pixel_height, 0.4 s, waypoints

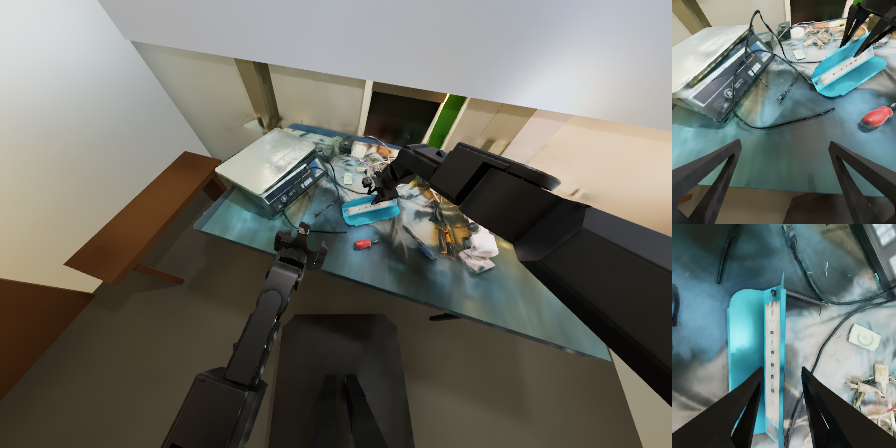R 139 568 442, -44 90 3, -25 -16 95, 43. L -88 523 249, 16 54 83, 94 17 -29, 99. Base. Camera 632, 0 87 50, 100 0 0

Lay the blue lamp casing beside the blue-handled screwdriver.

R372198064500500500497 L307239109500500500499 B500500500
